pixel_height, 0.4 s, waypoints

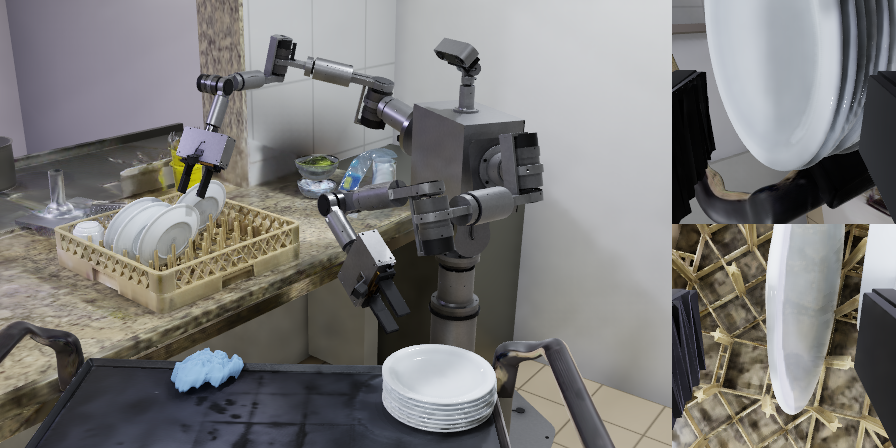R -383 613 1939, -29 86 -41, -88 -7 48, 52. L 114 675 1323, 45 54 -71, -29 84 45, 50. Camera 844, 0 34 94, 100 0 0

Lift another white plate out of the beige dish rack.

R192192228500504496501 L395318169
